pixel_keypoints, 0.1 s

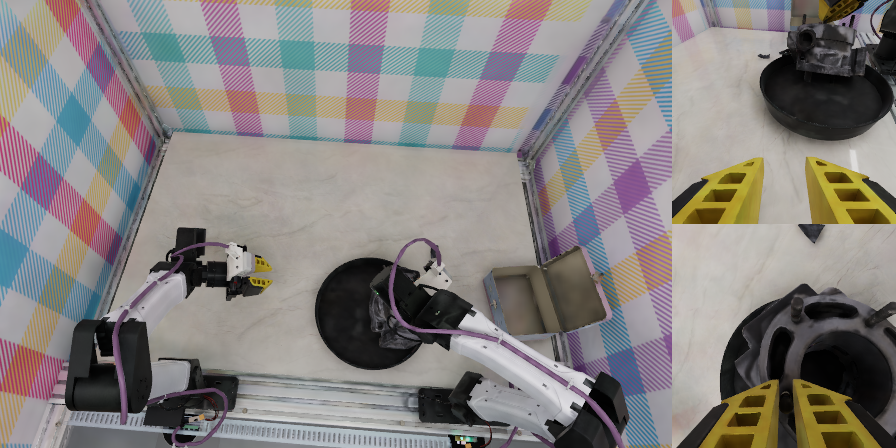R 146 147 887, 0 -10 100, 68 73 7, 8. L -158 118 924, 92 7 38, 13 87 -48, 26. Camera 1000, 1 -48 -88

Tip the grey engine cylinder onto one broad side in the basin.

R577623487562592488568601489 L378575500432593498431561502
